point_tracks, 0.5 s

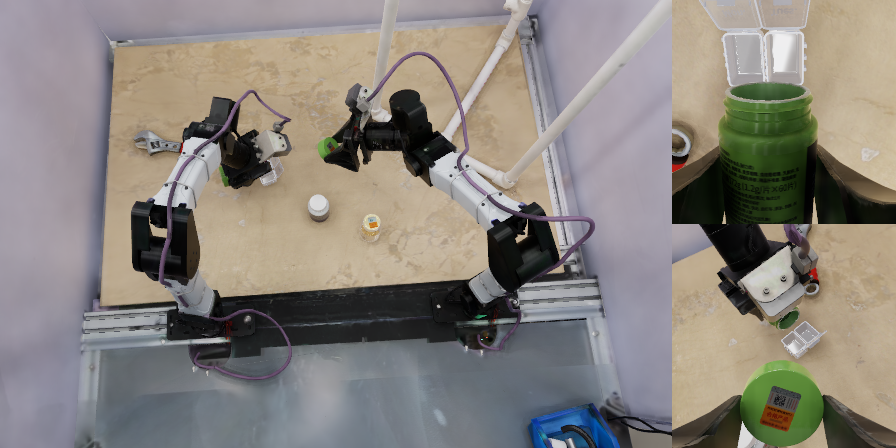R -9 -162 1084, -94 -7 32, 23 -83 50, 49. L -212 -123 1220, 33 11 94, 36 90 -23, 49. Camera 1215, -1 -27 -96
0: (387.6, 148.5, 1.045)
1: (328.0, 159.9, 1.067)
2: (335.7, 135.0, 1.101)
10: (218.9, 160.5, 1.107)
11: (251.1, 185.1, 1.212)
12: (241.8, 159.3, 1.228)

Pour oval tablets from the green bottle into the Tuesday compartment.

0: (387.6, 148.4, 1.046)
1: (330.5, 151.8, 1.078)
2: (333.3, 142.7, 1.091)
10: (223.8, 161.9, 1.117)
11: (248.8, 181.6, 1.228)
12: (245.0, 171.9, 1.235)
